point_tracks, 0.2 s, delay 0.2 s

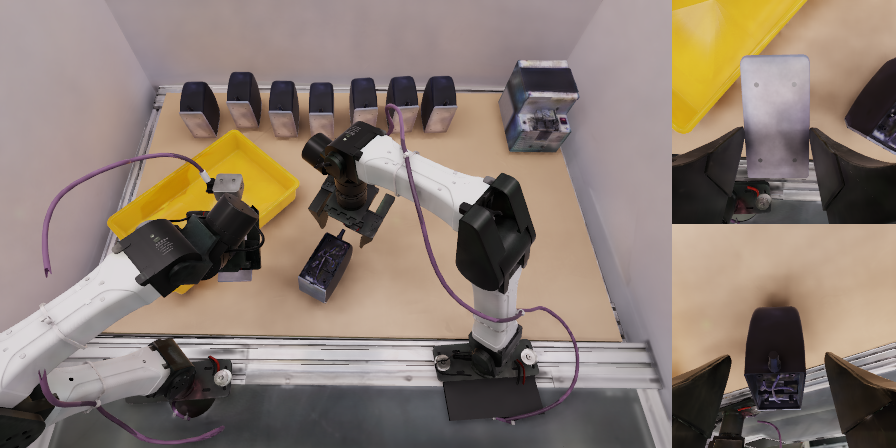R 17 14 815, 5 40 92, 87 43 -24, 88. L -187 50 731, -2 -18 98, 100 -2 1, 60. Camera 842, -1 -47 -88
0: (341.9, 205.1, 0.705)
1: (321.5, 219.6, 0.828)
2: (367.4, 242.4, 0.802)
10: (216.5, 270.1, 0.613)
11: (256.5, 250.7, 0.732)
12: (213.0, 251.6, 0.731)

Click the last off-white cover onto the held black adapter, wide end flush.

0: (357.3, 182.7, 0.780)
1: (323.2, 218.3, 0.868)
2: (367.7, 238.9, 0.842)
10: (263.5, 301.1, 0.590)
11: (309.3, 285.2, 0.698)
12: (279.4, 271.6, 0.710)
